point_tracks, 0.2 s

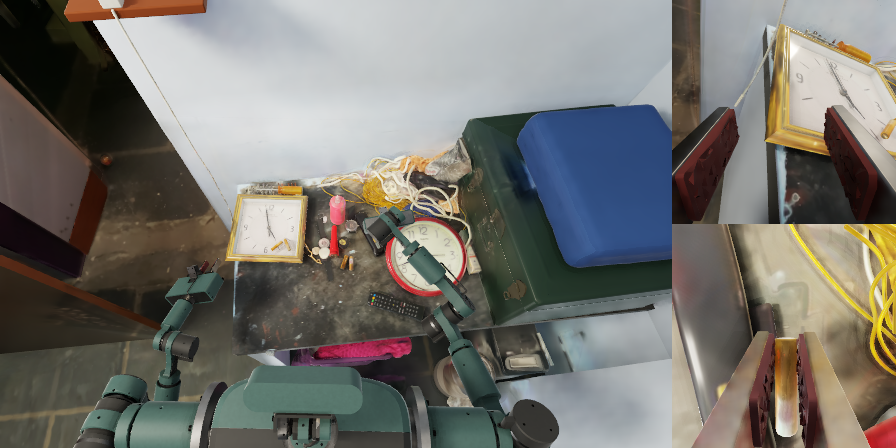R 164 7 1252, 0 12 99, 98 -20 3, 9. L -391 126 1134, 19 -61 77, 91 -18 -37, 40. Camera 1179, -1 -45 -89
0: (388.3, 221.8, 1.132)
1: (379.1, 226.8, 1.251)
2: (387.3, 225.1, 1.252)
10: (192.5, 293.1, 1.042)
11: (218.9, 262.7, 1.123)
12: (204.1, 265.4, 1.146)

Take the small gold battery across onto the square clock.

0: (383.1, 225.0, 1.096)
1: (371.0, 229.3, 1.213)
2: (376.8, 228.7, 1.216)
10: (197.9, 279.6, 1.021)
11: (227.5, 252.6, 1.102)
12: (216.1, 254.4, 1.125)
